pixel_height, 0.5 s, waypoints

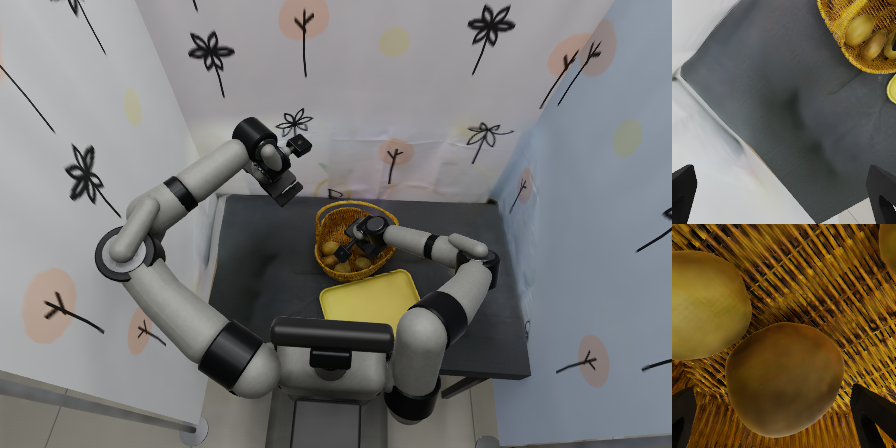R 125 1144 593, 16 98 9, -65 3 76, 83. L -124 778 562, 2 96 29, 71 19 -68, 89. Camera 1197, 2 86 51, 100 -2 0

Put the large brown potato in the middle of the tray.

R366248031500500500494 L276187416
